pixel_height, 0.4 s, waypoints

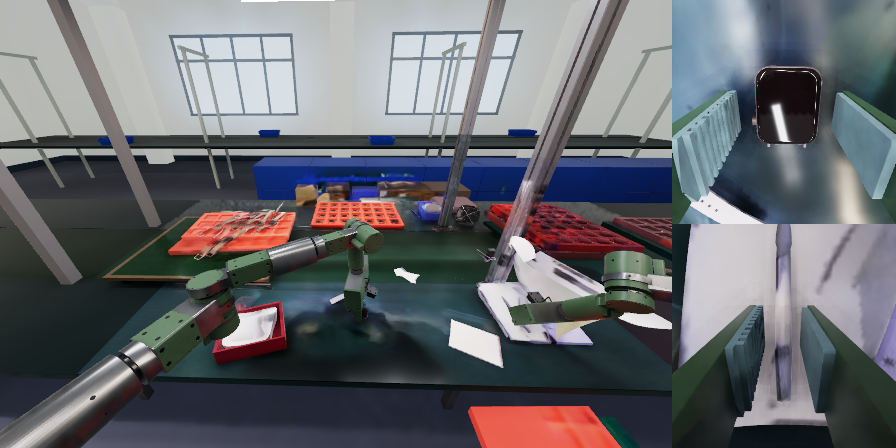R 518 536 437, 8 82 57, 99 -10 0, 21. L 69 561 485, 9 100 -3, -24 0 -97, 55. Base. Camera 580, 0 48 88, 100 0 0

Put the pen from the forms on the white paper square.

R522317044500500500499 L360311015500500500498 B500500500
